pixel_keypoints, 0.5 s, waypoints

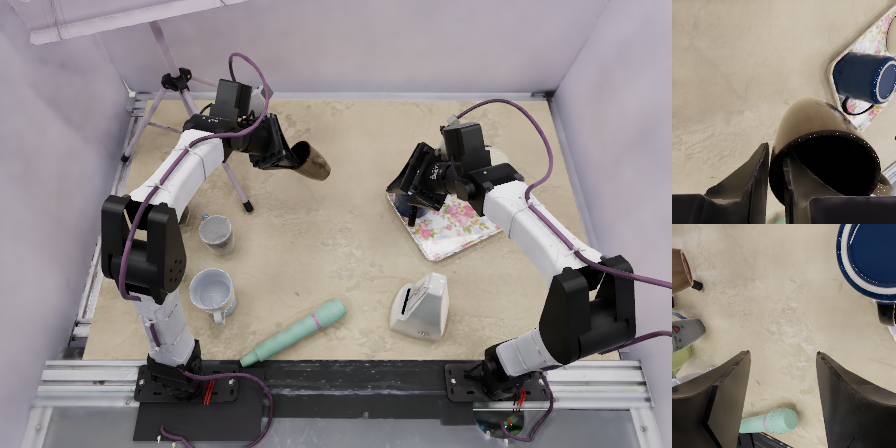R 136 -66 947, -45 -13 88, 79 40 46, 47. L -94 -134 986, 55 -3 83, 80 -26 -54, 7. Camera 966, 0 -47 -88

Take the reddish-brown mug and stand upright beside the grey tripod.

R594468519565452542592461516 L415395533440414552432416540
